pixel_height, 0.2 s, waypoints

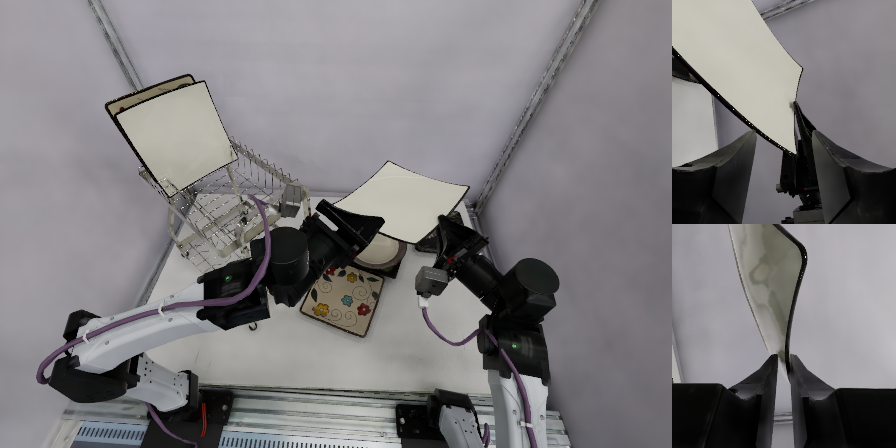R 207 445 368, -60 -5 80, 11 -99 3, 10. L 60 409 331, 57 6 82, 34 -92 -17, 49. Camera 874, 1 77 64, 100 -1 0

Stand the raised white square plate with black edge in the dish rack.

R444217453512501498490 L369222480502497495501
